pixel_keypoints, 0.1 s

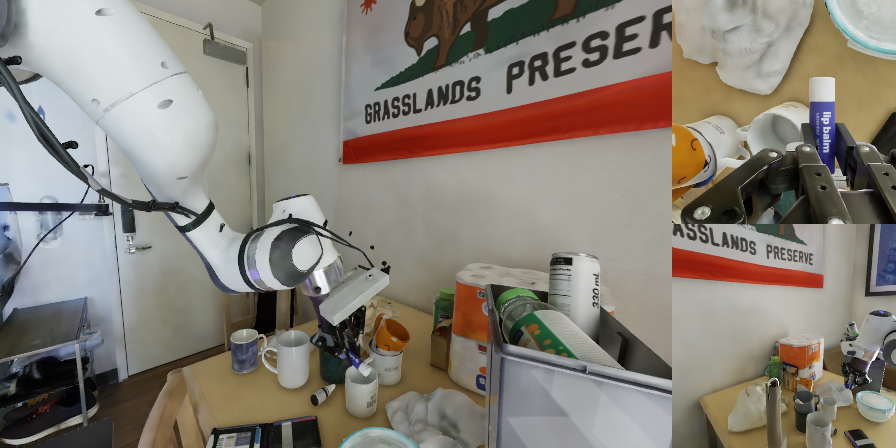R 32 271 556, 32 92 21, -75 38 -53, 18. Camera 517, 1 -99 -12

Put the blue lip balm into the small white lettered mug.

R502621518523687518514694544
